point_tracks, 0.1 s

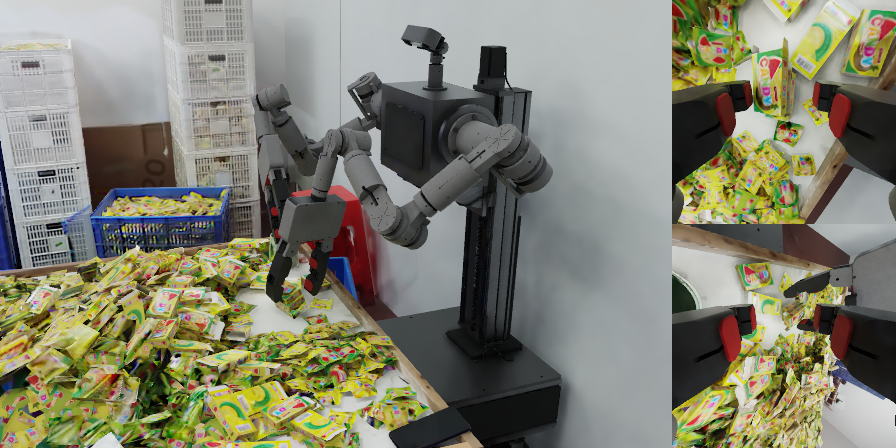R -155 21 2027, 21 90 -37, 20 -41 -89, 106. L -117 188 1905, -24 89 39, 78 -6 62, 106. Camera 883, 0 -94 -34
0: (276.6, 195.2, 2.072)
1: (281.1, 239.5, 2.083)
2: (286.6, 222.2, 1.971)
10: (303.6, 253.9, 1.858)
11: (312.1, 288.7, 1.944)
12: (275.0, 294.1, 1.866)

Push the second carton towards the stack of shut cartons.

0: (275.8, 194.9, 2.070)
1: (280.1, 239.3, 2.080)
2: (285.6, 221.9, 1.969)
10: (303.5, 243.5, 1.846)
11: (312.4, 279.0, 1.932)
12: (275.0, 284.2, 1.854)
